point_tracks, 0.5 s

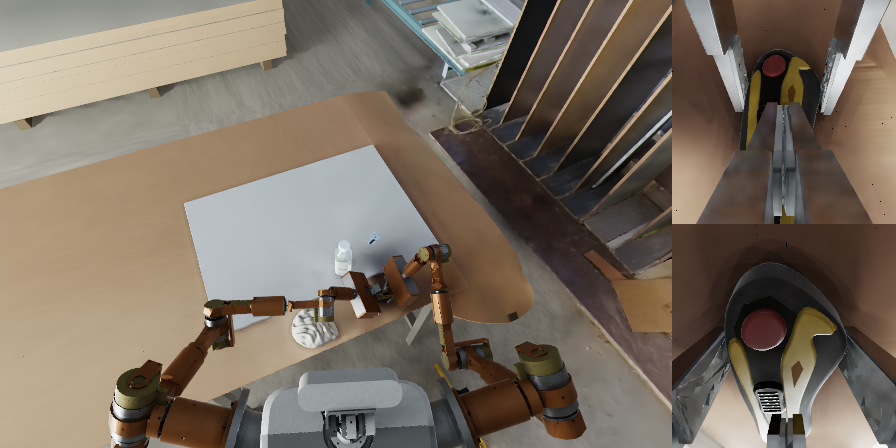R 189 262 1373, -32 60 73, 31 80 -51, 43. L 158 259 1348, 68 17 72, 35 79 -51, 0. Camera 1307, 0 -55 -83
0: (402.2, 279.2, 1.285)
1: (384.3, 287.6, 1.389)
2: (390.8, 302.9, 1.357)
10: (358.7, 294.6, 1.262)
11: (380.9, 298.1, 1.343)
12: (378.6, 293.2, 1.353)

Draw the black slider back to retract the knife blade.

0: (402.1, 279.2, 1.285)
1: (386.3, 292.8, 1.378)
2: (388.4, 297.6, 1.368)
10: (353.3, 294.0, 1.249)
11: (375.6, 297.6, 1.332)
12: (373.3, 292.7, 1.342)
